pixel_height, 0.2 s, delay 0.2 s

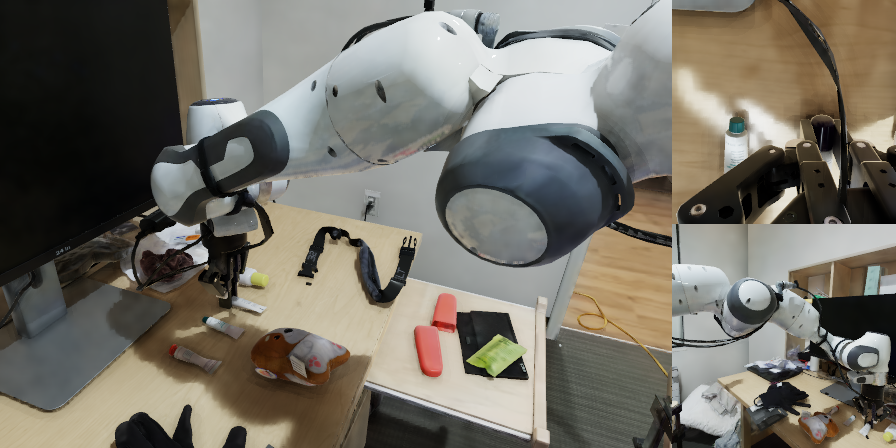R -164 504 665, -1 100 1, 29 -1 96, 17. Camera 519, 2 46 89, 100 -5 0

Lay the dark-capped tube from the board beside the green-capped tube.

R235294017498506499483
